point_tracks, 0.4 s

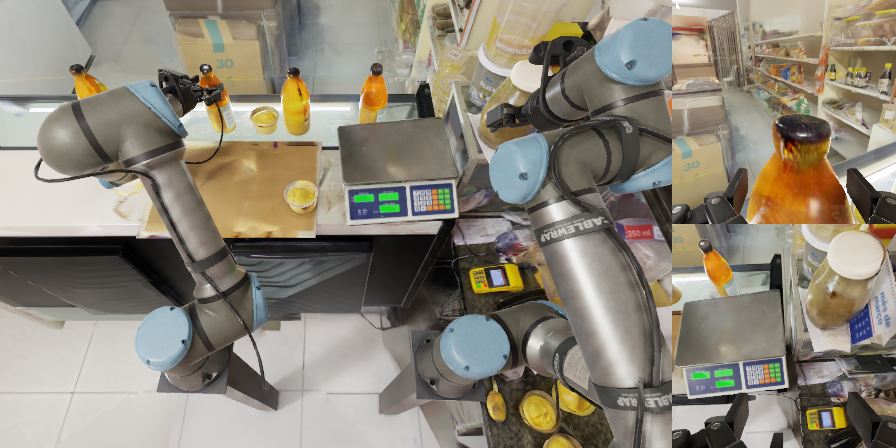R 353 -189 730, 3 1 100, 100 2 -3, 88. L -394 -446 1165, 40 -64 65, 91 36 -21, 88. Camera 956, 1 -51 -86
0: (549.1, 108.5, 0.610)
1: (488.0, 127.5, 0.731)
2: (543.3, 128.5, 0.729)
10: (185.1, 98.0, 1.087)
11: (225.2, 86.9, 1.154)
12: (196.4, 77.2, 1.176)

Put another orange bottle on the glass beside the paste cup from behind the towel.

10: (189.1, 100.5, 1.105)
11: (227.8, 89.3, 1.173)
12: (200.6, 79.9, 1.194)
